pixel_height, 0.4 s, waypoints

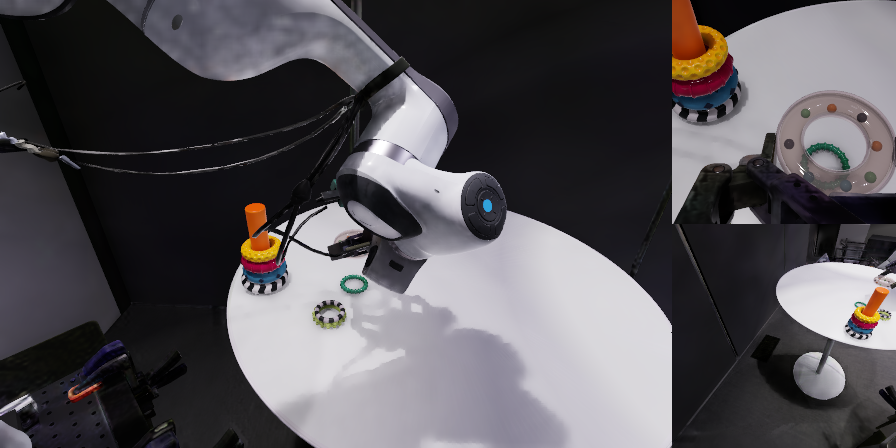R 32 357 565, -35 59 73, 90 -3 44, 84. Camera 494, -1 48 88, 100 2 0

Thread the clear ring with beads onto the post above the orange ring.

R306209207497501501459
